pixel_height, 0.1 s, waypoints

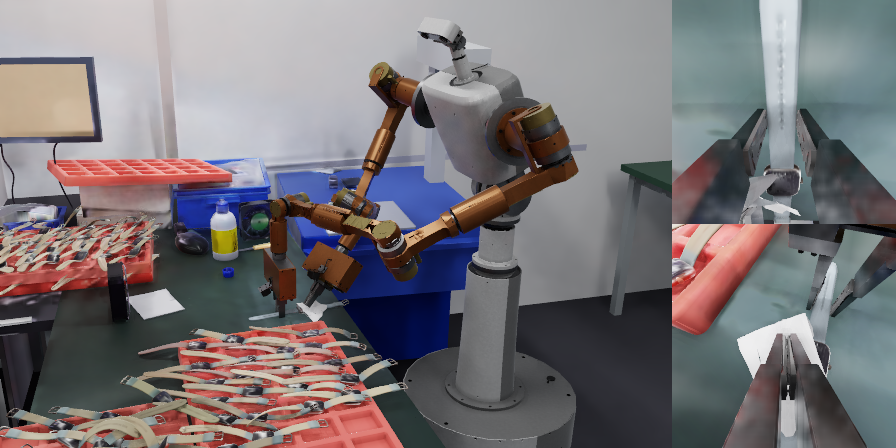R -70 822 1665, -54 73 -42, -61 0 79, 0. L -146 848 1662, -1 100 0, -34 0 94, 20. Camera 860, 0 34 94, 100 0 0

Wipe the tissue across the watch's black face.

R309301037499501500500 L280311012501500499497
